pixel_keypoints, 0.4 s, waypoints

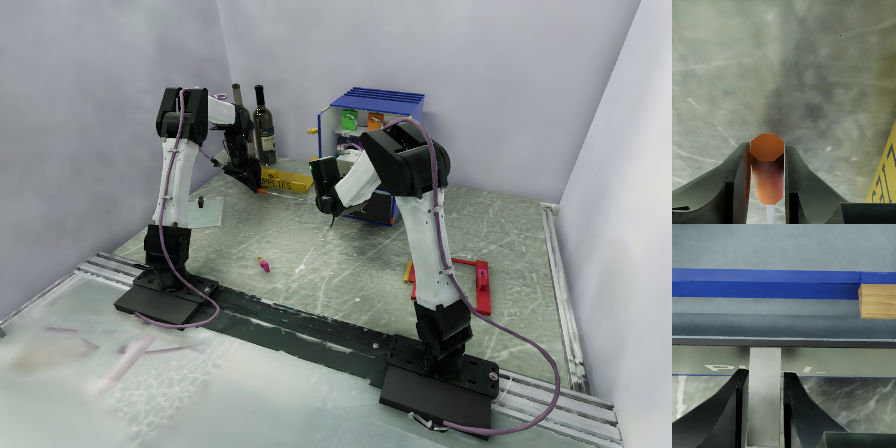R 45 -72 1027, 37 -28 89, 93 21 -32, 12. L -269 -120 1204, 3 77 64, 38 -60 70, 14. Camera 627, 0 -82 -58

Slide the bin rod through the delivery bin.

R500477500512460499520463501 L418400494425446490423450499
